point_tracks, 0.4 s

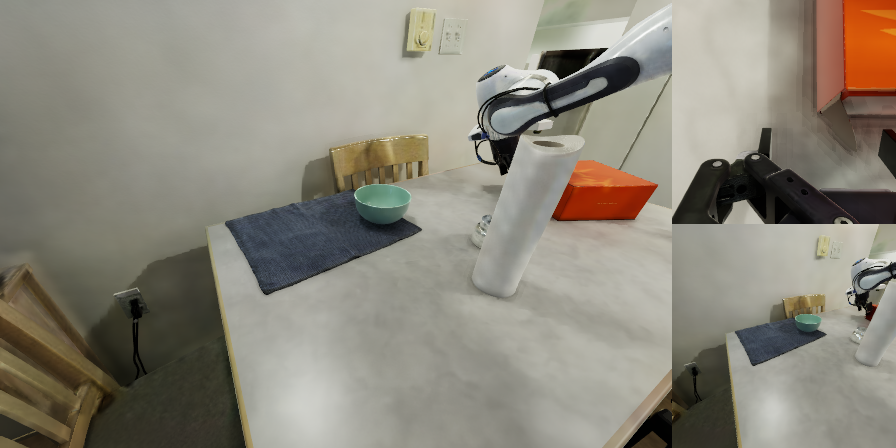R 572 -148 868, 48 72 50, 1 56 -83, 80. Camera 373, -2 -86 -51
0: (505.4, 146.6, 0.809)
1: (503.5, 172.3, 0.910)
2: (520.7, 185.2, 0.827)

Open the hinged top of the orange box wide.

0: (505.5, 147.3, 0.811)
1: (507.5, 175.6, 0.892)
2: (515.1, 181.9, 0.855)
